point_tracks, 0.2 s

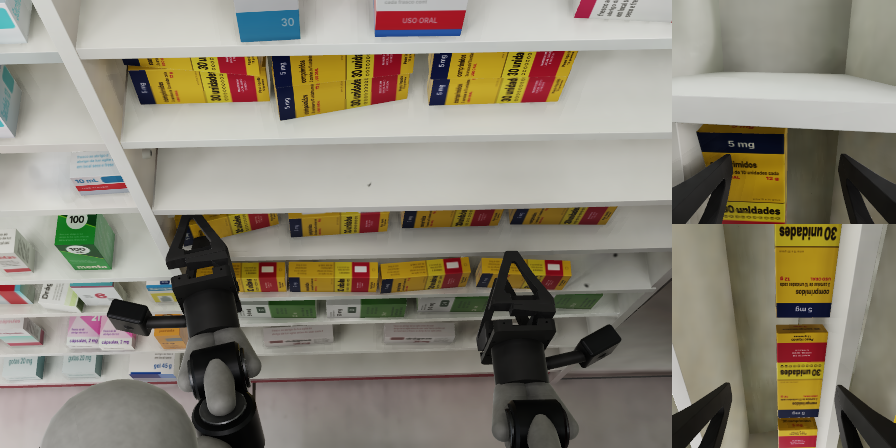R 196 57 958, -2 -87 49, 0 49 87, 67. L -163 9 975, -23 -85 47, -2 -48 -88, 68. Camera 810, 0 -40 -92
0: (520.9, 374.7, 0.899)
1: (514.0, 256.9, 0.920)
2: (500.5, 290.1, 0.996)
10: (213.2, 325.0, 0.919)
11: (190.1, 213.1, 0.937)
12: (202.5, 248.6, 1.014)

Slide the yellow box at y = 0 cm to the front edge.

0: (519.6, 377.2, 0.902)
1: (512.7, 259.5, 0.922)
2: (499.4, 292.7, 0.999)
10: (211.7, 319.5, 0.921)
11: (187.7, 208.0, 0.939)
12: (200.4, 244.5, 1.016)
